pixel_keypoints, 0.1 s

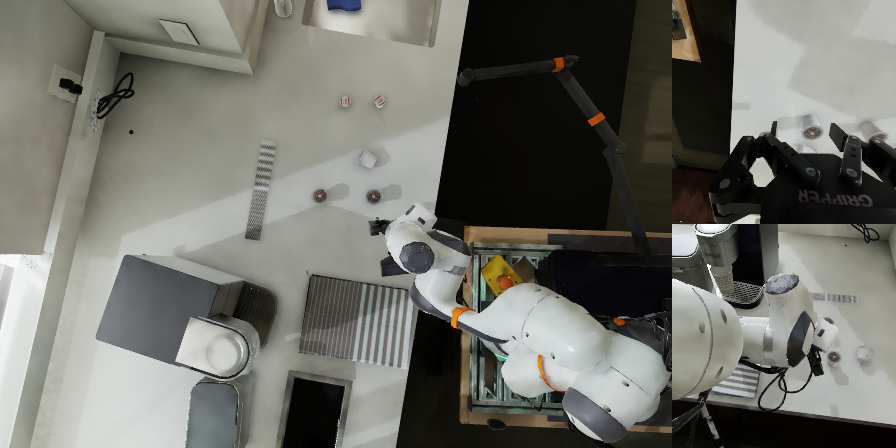R 154 -12 1326, -4 -23 97, -100 9 -2, 76. Camera 1429, 0 -8 -100

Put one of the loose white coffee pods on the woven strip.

R551484506559465506528478506
